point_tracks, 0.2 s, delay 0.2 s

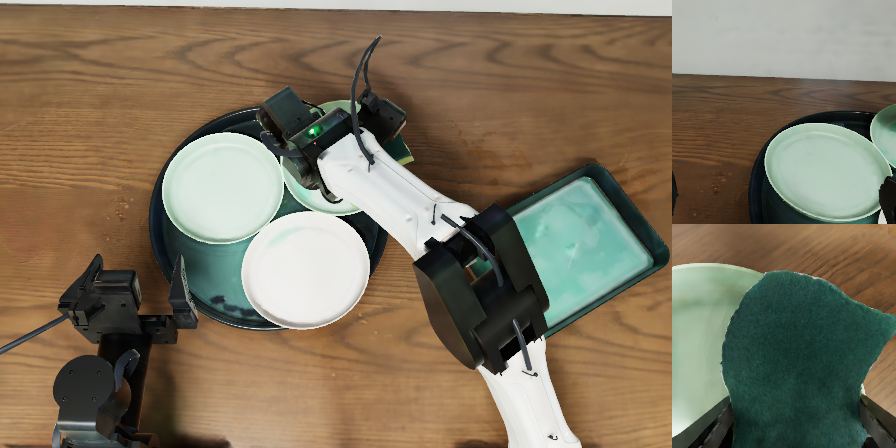R 50 -91 916, 39 -13 91, 78 57 -26, 53. L -238 49 754, 1 -88 48, 100 0 -1, 95. Camera 901, 1 -35 -94
0: (338.0, 165.2, 0.806)
1: (350.2, 148.4, 0.925)
2: (389.8, 175.3, 0.906)
10: (122.0, 362.7, 0.697)
11: (186.6, 264.9, 0.754)
12: (91.3, 264.7, 0.755)

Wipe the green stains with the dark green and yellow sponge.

0: (389.9, 173.6, 0.776)
1: (402.1, 165.8, 0.892)
2: (421.1, 177.6, 0.884)
10: (122.0, 362.7, 0.696)
11: (186.6, 264.9, 0.754)
12: (91.4, 264.6, 0.755)
